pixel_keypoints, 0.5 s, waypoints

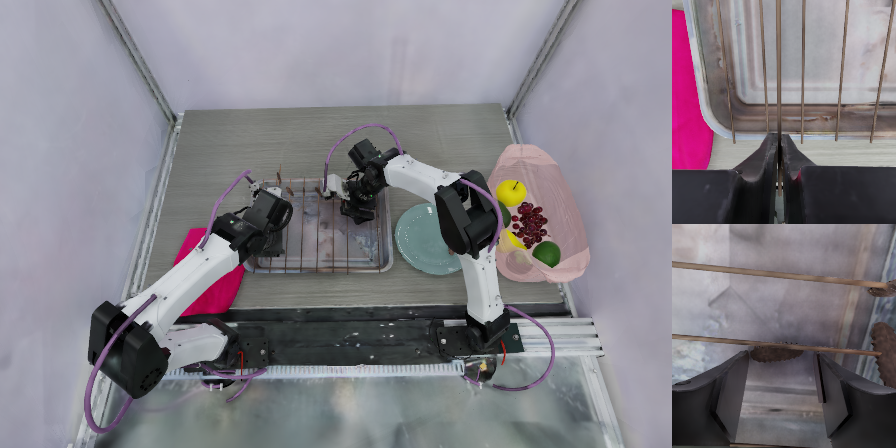R 55 -33 1054, -47 44 76, -9 -88 46, 55. L -155 56 899, 1 -3 100, 100 0 -1, 2. Camera 941, -1 -47 -88

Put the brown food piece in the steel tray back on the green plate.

R542453504520500503517470500 L426542500439534500434534500
